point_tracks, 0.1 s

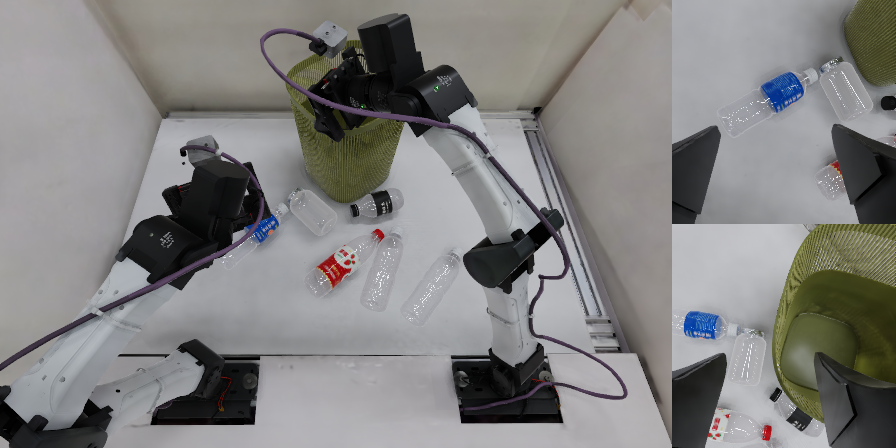R -13 -208 702, -68 -22 70, 58 -75 33, 71. L -195 -33 699, -18 -45 88, 95 -32 3, 90. Camera 852, 0 -50 -87
0: (378.0, 112.1, 0.617)
1: (314.3, 127.9, 0.687)
2: (343.0, 95.9, 0.717)
10: (225.0, 237.2, 0.594)
11: (258.3, 196.5, 0.701)
12: (201.3, 215.6, 0.698)

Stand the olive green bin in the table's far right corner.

0: (379.3, 111.3, 0.615)
1: (315.2, 126.3, 0.684)
2: (343.9, 94.3, 0.713)
10: (225.0, 237.2, 0.594)
11: (258.2, 196.5, 0.701)
12: (201.3, 215.6, 0.698)
